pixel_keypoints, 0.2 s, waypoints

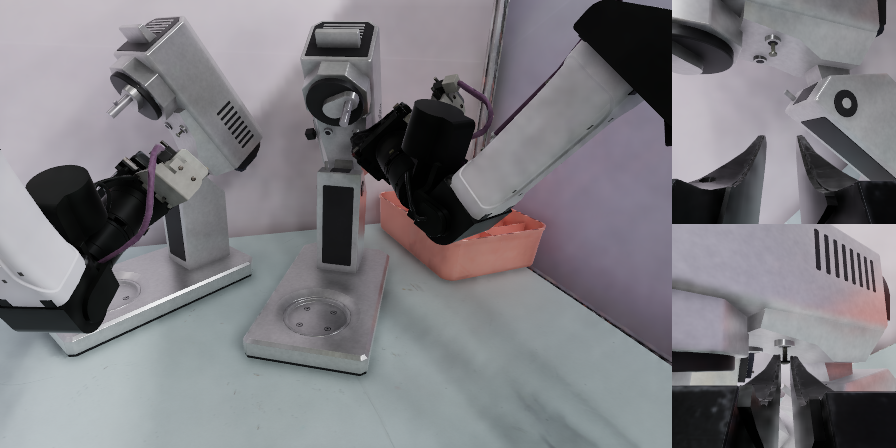R 40 -134 664, -19 -60 78, 68 49 54, 7. L -270 -72 616, 16 -66 73, 63 64 44, 20. Camera 399, 2 -92 -38

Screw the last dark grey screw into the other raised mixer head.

R555440515525367500530379499 L270509500328442502304411498
